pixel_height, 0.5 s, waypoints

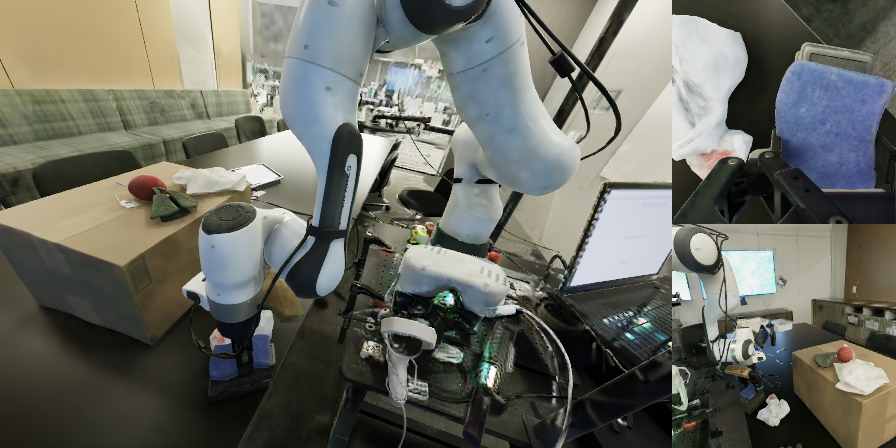R -120 524 282, 0 100 1, 43 1 -90, 64. Camera 627, 8 52 85, 99 -15 0

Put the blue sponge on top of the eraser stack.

R242349125499498501524
